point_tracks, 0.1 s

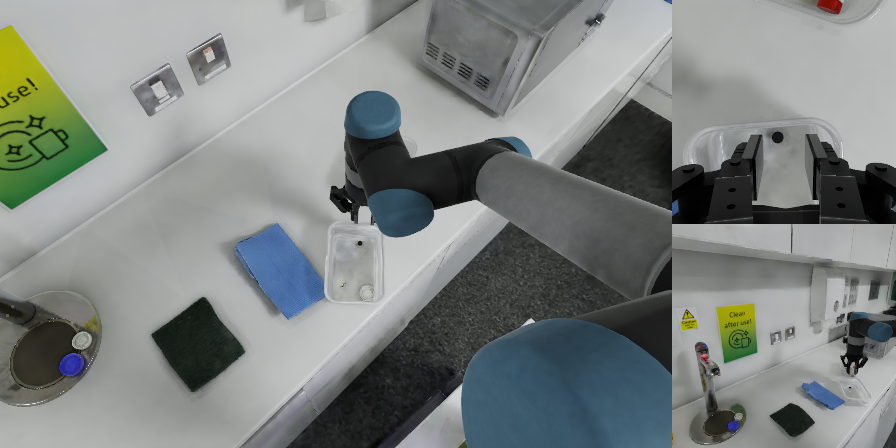R 56 -16 838, 2 46 89, 99 9 -7, 25. Camera 832, -1 -47 -88
0: (367.5, 182.2, 0.731)
1: (353.2, 214.8, 0.839)
2: (376.4, 216.9, 0.836)

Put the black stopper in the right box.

0: (365.0, 196.8, 0.731)
1: (350.0, 228.6, 0.838)
2: (373.3, 229.3, 0.837)
